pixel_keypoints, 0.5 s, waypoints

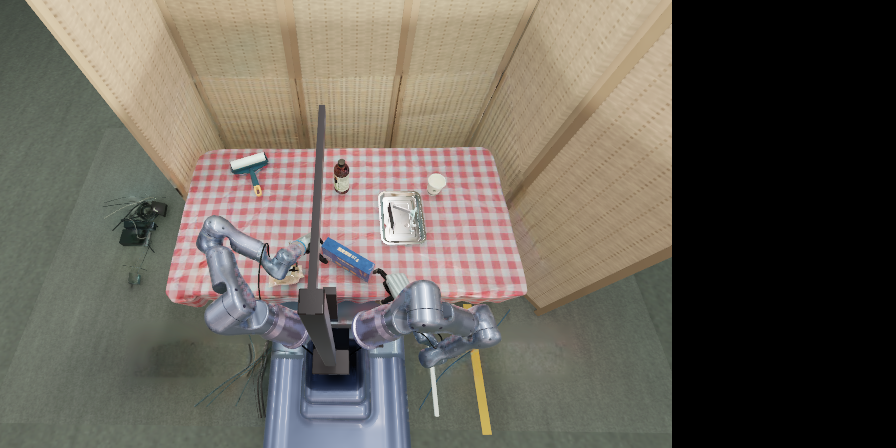R 150 233 1280, -82 17 54, -9 -98 18, 92, tips -23 76 134, -29 155 140, -36 76 94, -43 81 71, -59 82 62. L -47 109 1308, 81 40 42, -14 -57 81, 96, tips 10 72 136, 21 154 138, 28 70 89, 39 77 69, 54 78 61. Camera 1309, -2 -45 -89

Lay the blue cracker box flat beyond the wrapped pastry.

R570590501541615501538573500t500500500i500500500 L461526499487531496490557503
